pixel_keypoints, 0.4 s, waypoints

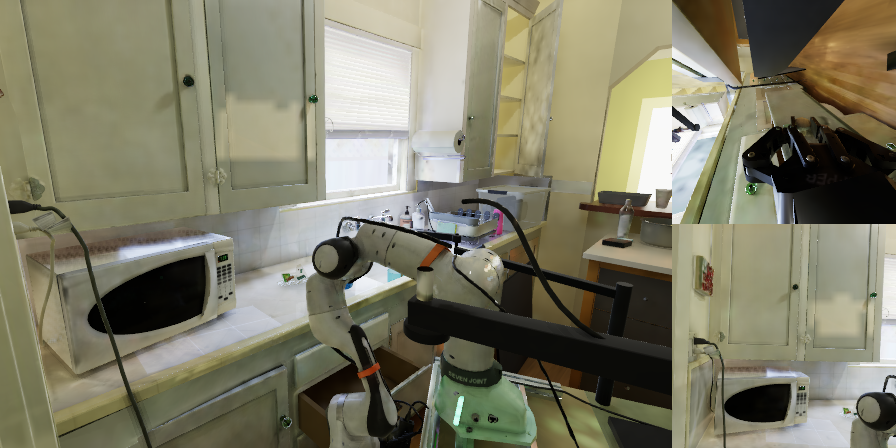R 193 594 1091, 53 9 84, -20 98 2, 31. Camera 549, 0 -98 -21

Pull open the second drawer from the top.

R543804495562763496557797496
